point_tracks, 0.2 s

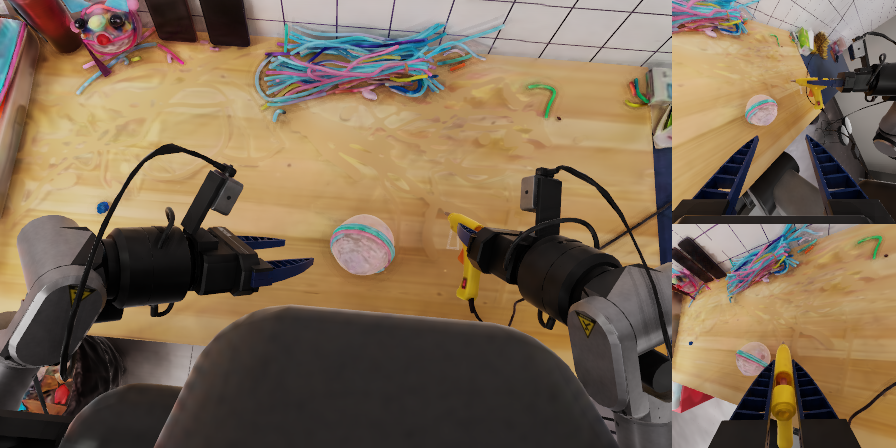R 196 12 754, -31 -29 90, 93 12 36, 24. L -63 42 695, 80 -3 60, 58 31 -75, 68. Camera 906, 0 -25 -97
0: (523.2, 261.7, 0.646)
1: (458.0, 230.4, 0.746)
2: (483.0, 233.7, 0.762)
10: (204.5, 261.8, 0.623)
11: (307.2, 267.1, 0.662)
12: (273.3, 244.0, 0.729)

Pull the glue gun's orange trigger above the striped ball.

0: (495.4, 270.0, 0.643)
1: (430.7, 244.7, 0.742)
2: (441.7, 245.4, 0.752)
10: (248.5, 273.7, 0.629)
11: (347.7, 282.4, 0.662)
12: (317.2, 262.3, 0.727)
